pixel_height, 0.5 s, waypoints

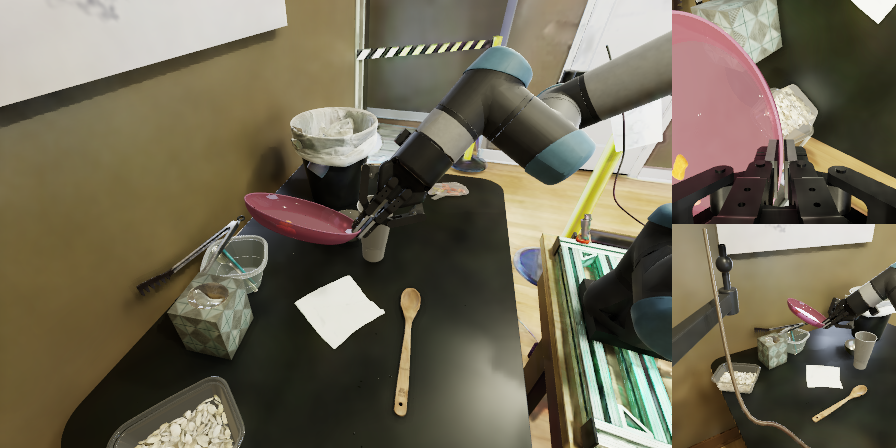R 34 309 402, -66 70 -27, 75 59 -30, 4. Camera 637, -2 60 80, 100 3 0

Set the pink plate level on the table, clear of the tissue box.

R365221336519500483497
